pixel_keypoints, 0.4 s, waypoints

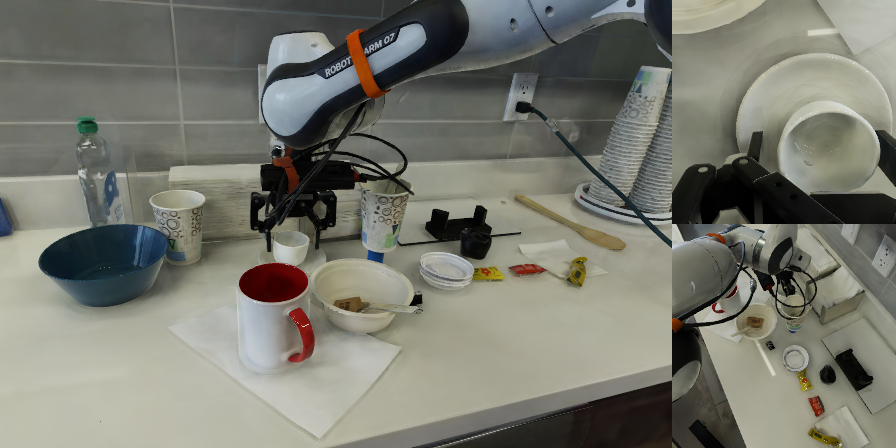R -76 42 743, -6 90 43, -97 4 -23, 80. Camera 407, 7 -90 -44

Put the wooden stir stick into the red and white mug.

R458424487487519490428525486
